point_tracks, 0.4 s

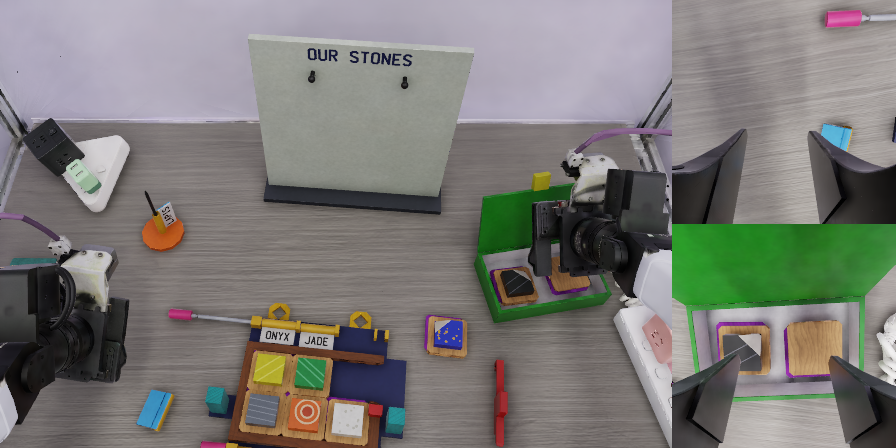R 324 42 891, -10 -13 99, 99 -9 9, 73. L -309 167 807, 7 -2 100, 99 14 -6, 48. Camera 861, 1 -54 -84
0: (602.4, 269.7, 0.773)
1: (528.0, 256.0, 0.887)
2: (589.2, 249.8, 0.895)
10: (53.4, 375.2, 0.687)
11: (126.3, 354.6, 0.805)
12: (76.7, 346.8, 0.809)

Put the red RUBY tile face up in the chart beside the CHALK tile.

0: (621.8, 270.6, 0.786)
1: (543.6, 261.4, 0.899)
2: (603.0, 250.4, 0.910)
10: (53.5, 375.0, 0.687)
11: (126.2, 354.3, 0.805)
12: (77.3, 346.7, 0.809)
